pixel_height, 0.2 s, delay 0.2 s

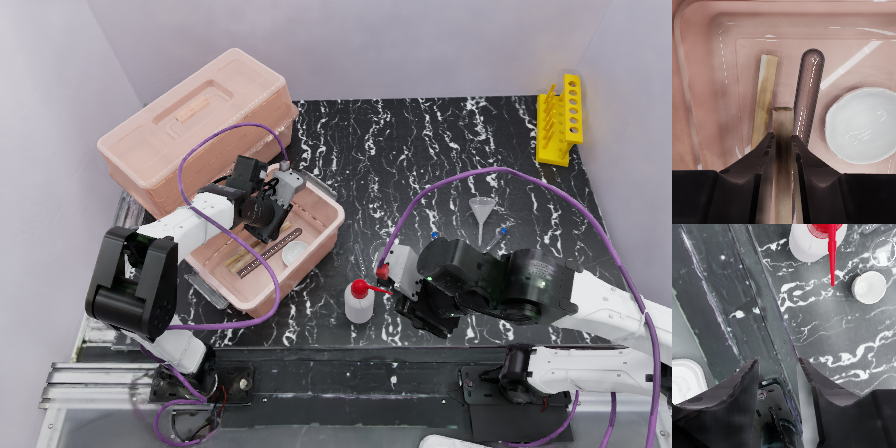R 113 731 251, -53 82 20, 35 -1 94, 29. L -167 888 499, 32 87 36, 75 0 -66, 14. Camera 941, -3 86 50, 100 3 0

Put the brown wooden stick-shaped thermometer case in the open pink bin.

R418314211500500500501 L277230053503501496486
